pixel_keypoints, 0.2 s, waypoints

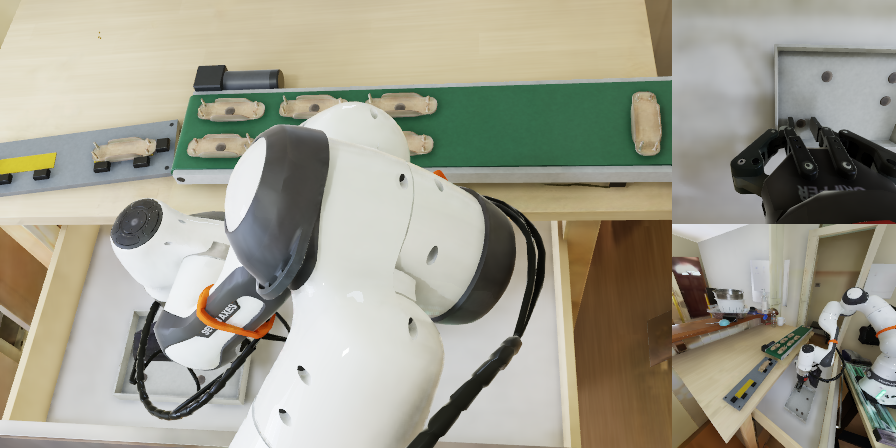R -172 169 1157, 17 50 85, -98 1 20, 31. Camera 848, -17 -49 -85

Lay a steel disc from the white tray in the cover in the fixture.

R365617503404664503376664502
